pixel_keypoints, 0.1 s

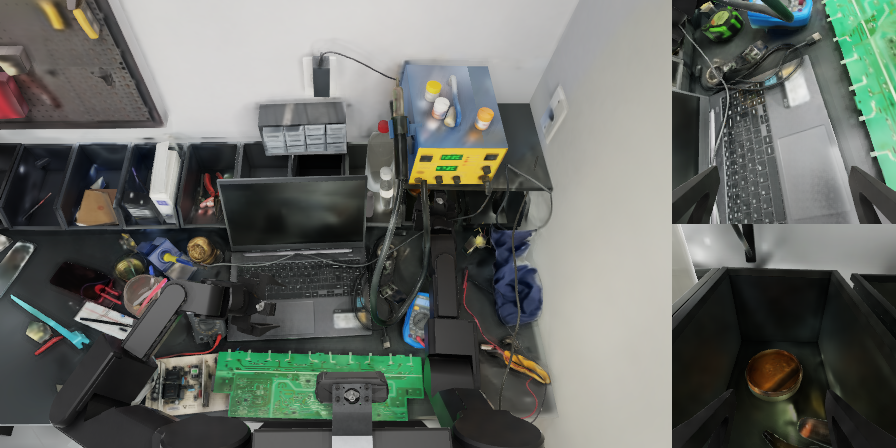R 252 -69 1281, 0 -73 69, 100 -1 -1, 57. L -128 179 1054, 73 19 65, -16 98 -11, 84. Camera 1180, 0 -49 -87

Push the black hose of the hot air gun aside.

R601526480581475480608474481 L395614500438659500446584500
